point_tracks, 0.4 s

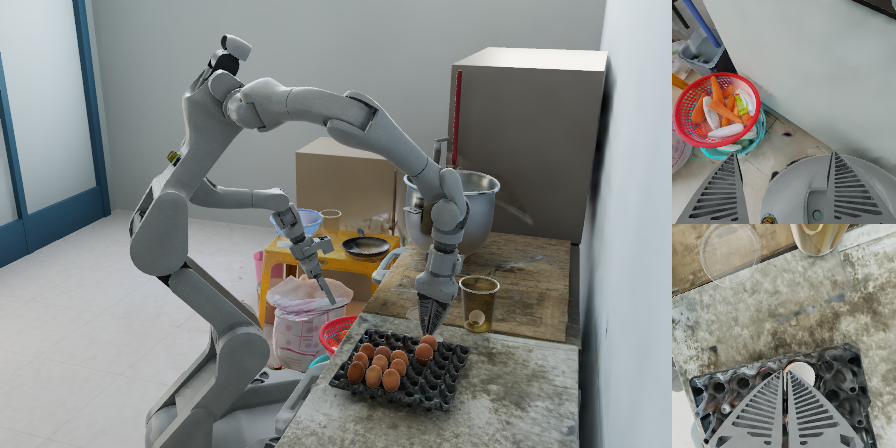R 236 275 1672, -11 91 41, 81 31 -49, 3. L -28 250 2328, 40 83 39, 28 30 -91, 119. Base. Camera 904, 0 -94 -34
0: (436.5, 291.2, 1.623)
1: (424.6, 330.3, 1.677)
2: (432.6, 333.9, 1.666)
10: (313.9, 267.5, 2.281)
11: (333.5, 302.6, 2.264)
12: (322.9, 287.2, 2.391)
base: (0.000, 0.000, 0.000)

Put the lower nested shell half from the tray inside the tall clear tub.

0: (436.2, 288.9, 1.621)
1: (424.5, 328.1, 1.675)
2: (432.2, 331.6, 1.664)
10: (314.0, 267.4, 2.281)
11: (333.5, 302.5, 2.264)
12: (322.9, 287.1, 2.391)
